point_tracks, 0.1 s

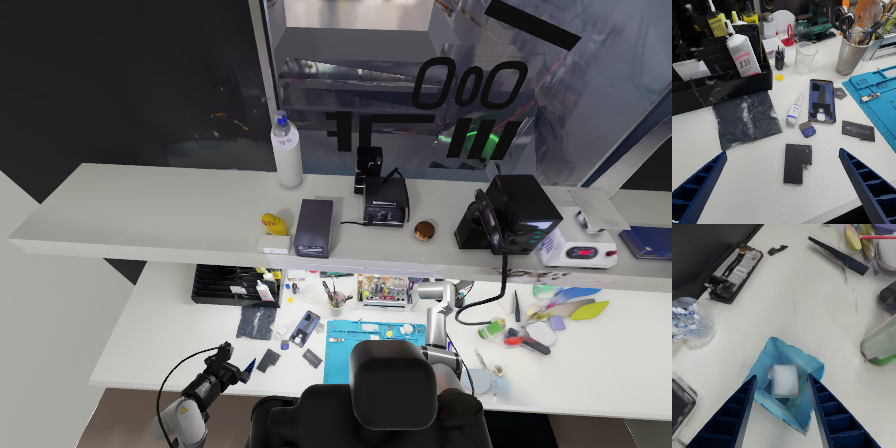R 548 329 1276, 61 26 75, 40 71 -58, 48. L -338 467 1004, 31 -20 93, 93 27 -25, 101. Camera 1303, 1 -64 -77
0: (448.8, 294.8, 1.186)
1: (452.3, 290.5, 1.296)
2: (462.0, 303.4, 1.256)
10: (217.6, 379.5, 0.892)
11: (255.7, 362.0, 0.989)
12: (226.8, 348.9, 1.019)

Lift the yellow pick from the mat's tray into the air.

0: (448.7, 295.1, 1.184)
1: (452.0, 290.7, 1.294)
2: (462.1, 303.8, 1.254)
